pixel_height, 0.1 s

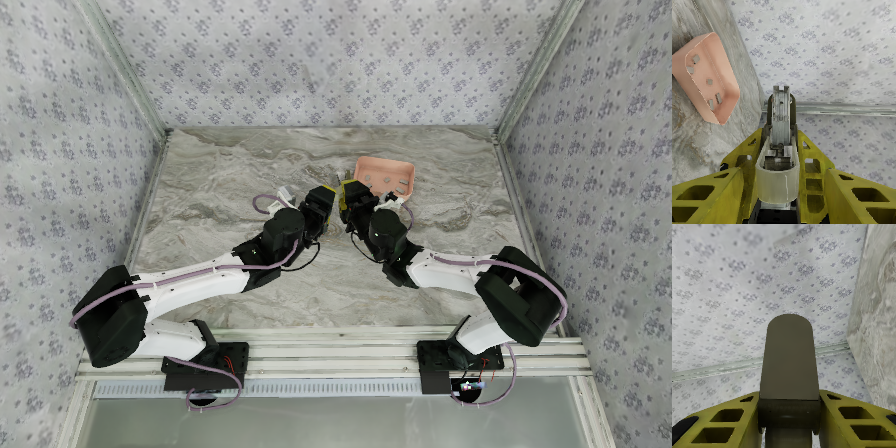R 20 709 509, -45 2 89, -15 98 -10, 27. L -14 695 469, 51 19 84, 15 -98 13, 43. Camera 948, 0 86 50, 100 0 0

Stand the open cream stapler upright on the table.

R342187251501492503473 L330198263500503499501
